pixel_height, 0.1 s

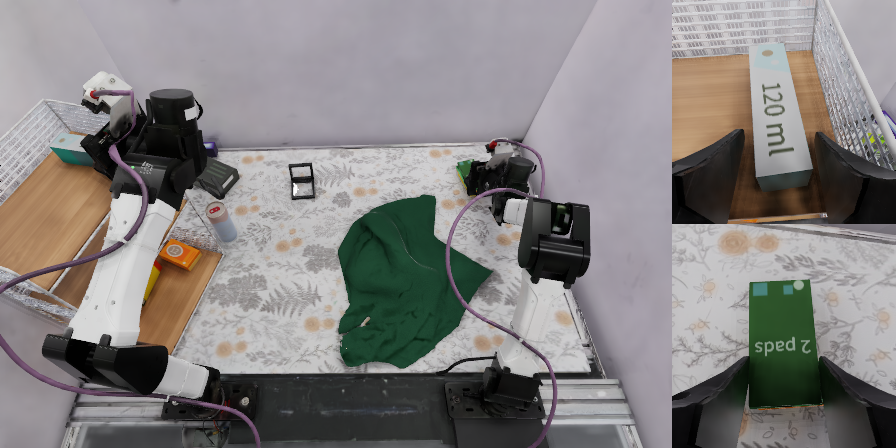R 384 850 706, -15 38 91, 99 0 17, 52. L -401 461 453, -93 8 35, 35 2 94, 60. Camera 903, -2 84 55, 100 3 0

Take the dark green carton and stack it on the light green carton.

R476179050498500500460 L110153442500500500499
